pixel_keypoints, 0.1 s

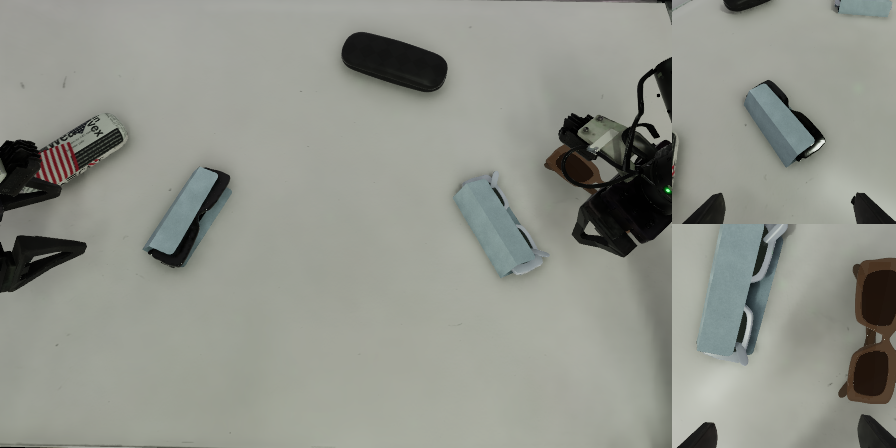R 308 -11 683, -19 28 94, 76 -56 32, 79. L -300 -6 646, 71 -10 70, 51 76 -40, 77. Camera 712, 0 -45 -89

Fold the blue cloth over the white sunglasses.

R841432511739525511795448509 L117511500241547498211441501
